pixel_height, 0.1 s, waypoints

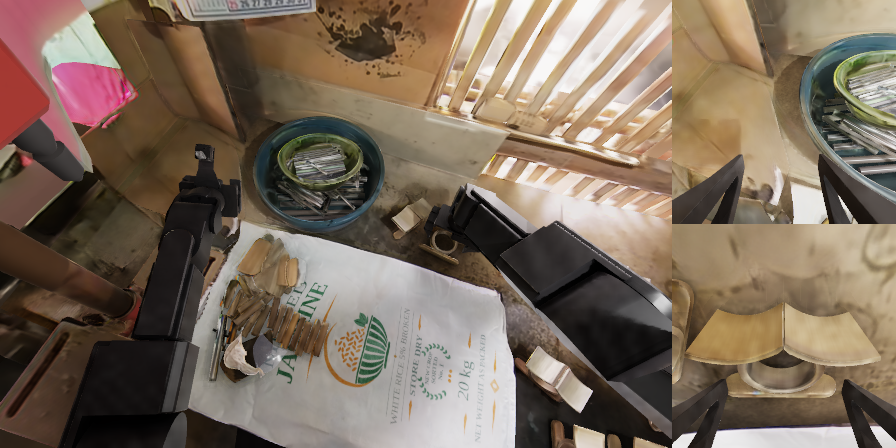R 288 677 342, -1 100 -4, 89 -1 -47, 88. L -240 511 394, -6 52 85, 99 13 -1, 57. Base. Camera 726, 1 87 50, 100 -1 0

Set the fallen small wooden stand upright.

R446246030500499500502 L222183214501501501501 B500500499
